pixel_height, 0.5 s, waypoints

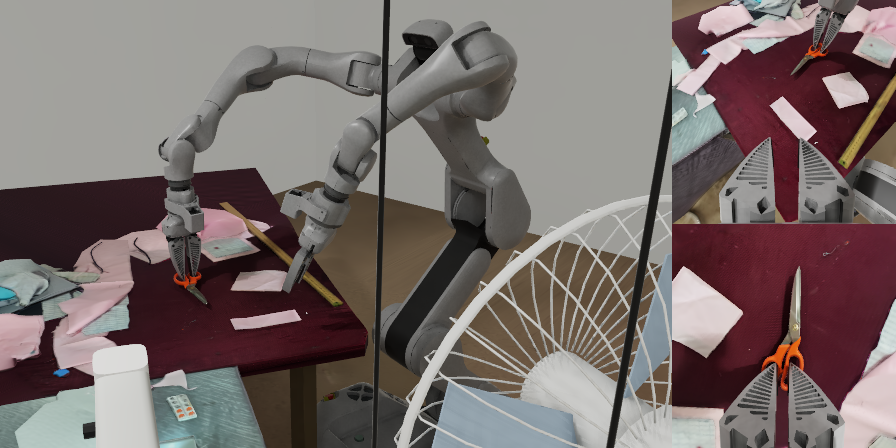R -397 797 1797, 0 100 -1, -82 0 -58, 19. L -98 698 1534, -39 91 15, 35 0 94, 46. Base. Camera 828, 0 34 94, 100 0 0

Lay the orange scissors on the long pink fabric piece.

R186274028501504500493 L293281130500500500502
